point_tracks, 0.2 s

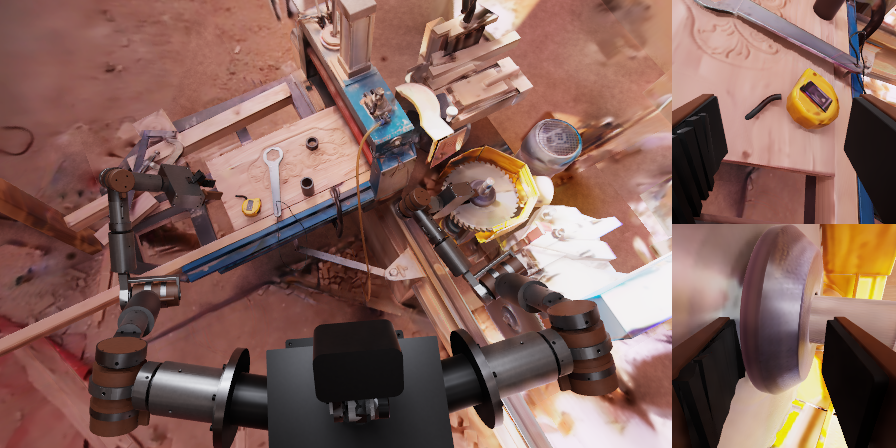R 428 -88 1368, 83 -18 54, 41 -46 -79, 35. L -365 -103 1280, 72 4 70, 51 65 -56, 51. Camera 1291, -1 -33 -94
0: (443.7, 202.1, 1.304)
1: (464.0, 200.9, 1.390)
2: (475.3, 192.1, 1.347)
10: (174.7, 185.4, 1.196)
11: (218.2, 196.8, 1.260)
12: (209.9, 182.4, 1.300)

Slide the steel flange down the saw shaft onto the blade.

0: (440.4, 203.1, 1.297)
1: (460.8, 201.8, 1.383)
2: (472.1, 193.0, 1.340)
